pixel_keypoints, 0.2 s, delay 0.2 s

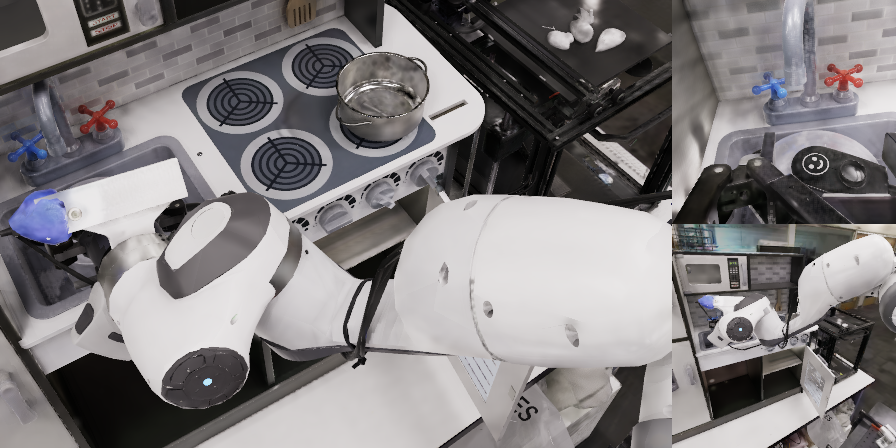R -264 -33 928, -46 -46 76, 88 -31 35, 78. Camera 1344, 0 -59 -81

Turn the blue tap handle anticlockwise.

R284535534202482518285421517
